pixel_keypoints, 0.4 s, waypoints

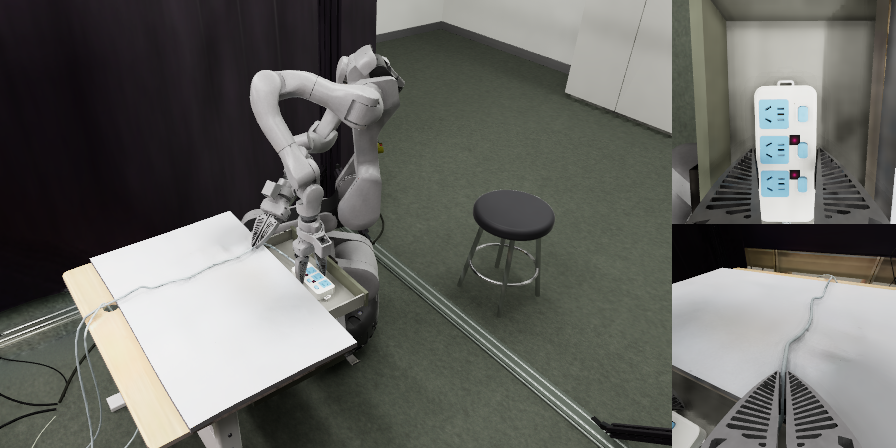R -266 66 1968, -44 87 -23, -84 -31 44, 6. L -81 179 1953, 1 82 57, -81 33 -48, 78. Base. Camera 1187, 0 -83 -56

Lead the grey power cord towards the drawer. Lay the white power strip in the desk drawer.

R438484501424532503420529500 L475538499465588502486574497 B500500500
